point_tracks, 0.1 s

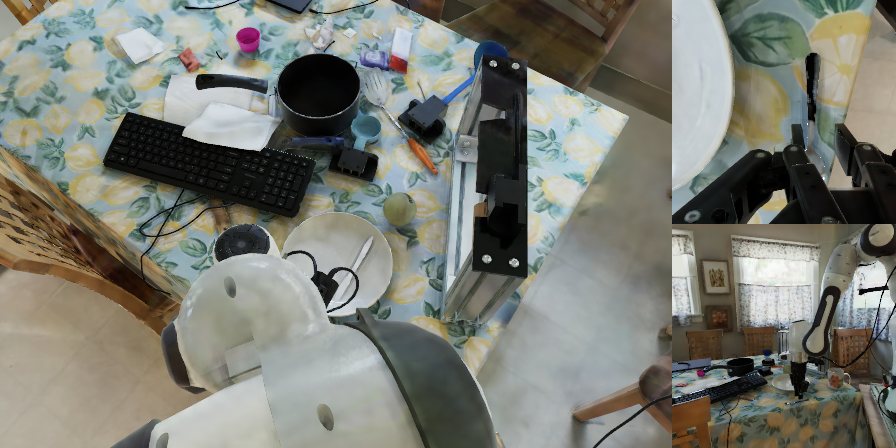R -118 182 950, 0 45 89, -46 79 -40, 24. Camera 971, 0 -45 -89
0: (262.3, 303.8, 0.843)
1: (276.8, 314.3, 0.959)
2: (264.4, 335.4, 0.941)

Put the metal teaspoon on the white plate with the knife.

0: (264.2, 307.2, 0.856)
1: (278.5, 317.0, 0.972)
2: (266.1, 338.2, 0.954)
